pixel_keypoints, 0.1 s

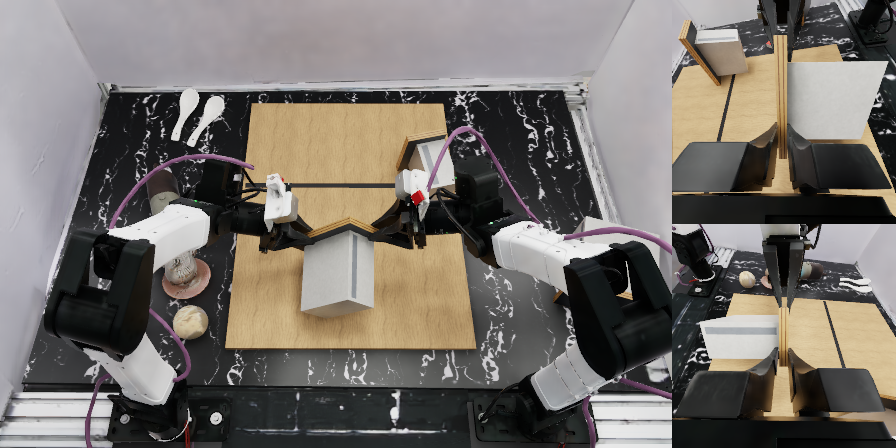R 68 10 943, -98 7 21, 3 -91 41, 13. L -49 22 977, 96 15 26, -3 91 -41, 13. Camera 953, 0 -51 -86

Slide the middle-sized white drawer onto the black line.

R605503503537521507537500505 L405506499471528502472512497
